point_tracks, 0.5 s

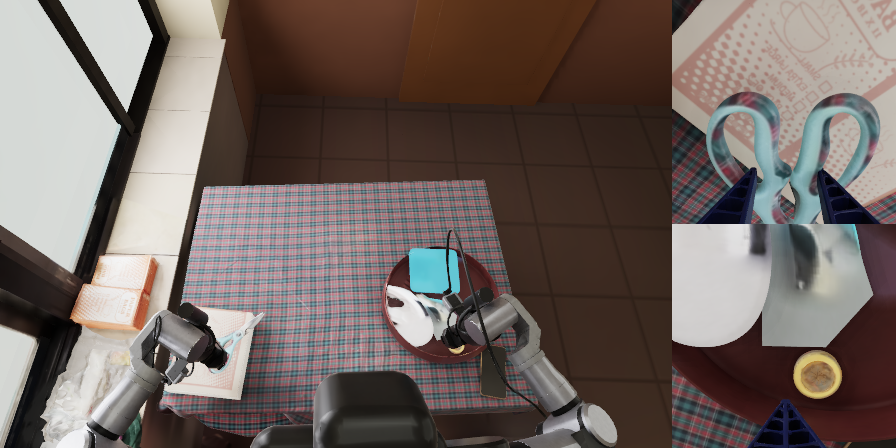R 331 324 1214, -12 35 93, 92 -31 24, 0. L -320 348 1179, 4 42 90, -70 -63 33, 40. Camera 1324, 1 -47 -88
0: (471.0, 334.0, 1.103)
1: (450.5, 340.1, 1.212)
2: (456.6, 337.4, 1.217)
10: (205.2, 343.5, 1.070)
11: (212.5, 343.0, 1.189)
12: (226.0, 359.2, 1.169)

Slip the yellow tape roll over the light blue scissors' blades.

0: (471.9, 333.1, 1.141)
1: (445.3, 346.4, 1.242)
2: (471.1, 336.3, 1.257)
10: (205.2, 343.4, 1.070)
11: (217.0, 348.4, 1.182)
12: (221.4, 353.7, 1.176)
